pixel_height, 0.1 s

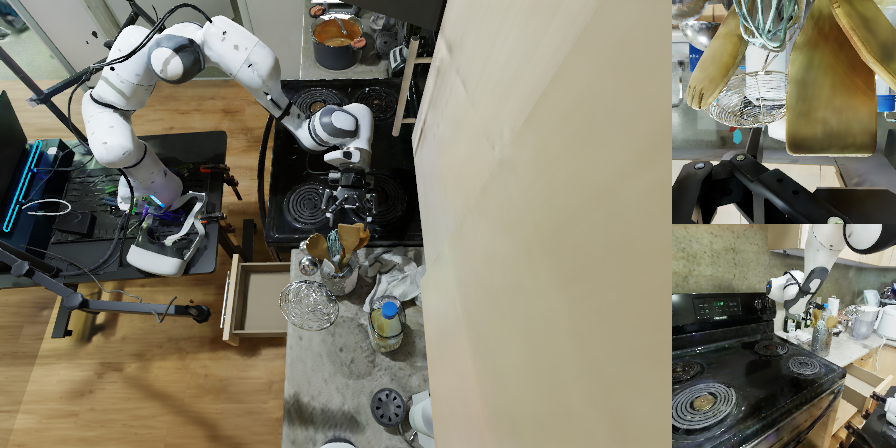R 19 883 418, -10 30 -95, 99 -1 -11, 87. Camera 1117, -1 90 44, 100 1 0

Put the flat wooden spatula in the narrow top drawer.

R348231230501499498460
